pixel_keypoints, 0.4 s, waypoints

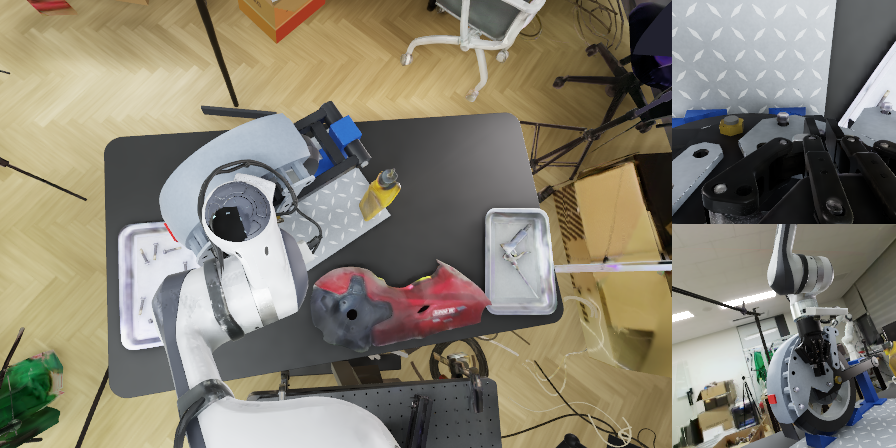R -188 36 668, -23 14 96, -82 51 -27, 13. Camera 904, 13 -17 -98

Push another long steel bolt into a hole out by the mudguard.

R409516500421518503402535497
